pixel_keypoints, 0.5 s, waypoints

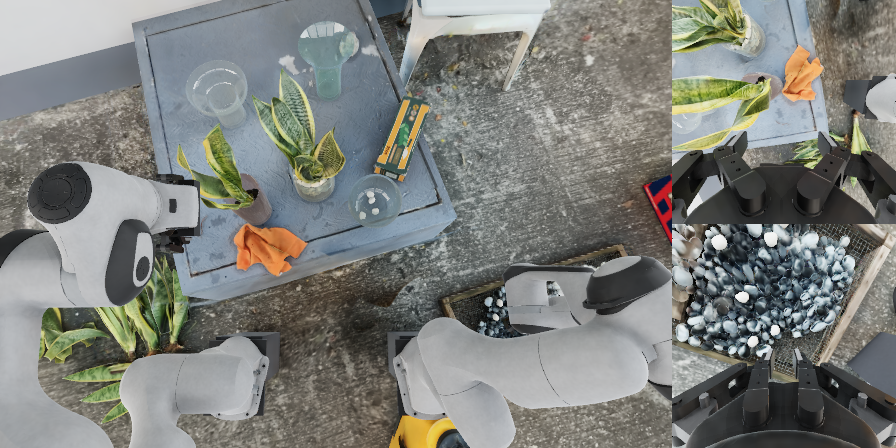R 571 307 1152, -7 29 95, -74 62 -24, 24. L -303 -16 707, 0 6 100, 2 100 -6, 85. Camera 1394, -2 -26 -97

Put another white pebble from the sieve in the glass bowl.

R686638557670635550663645553
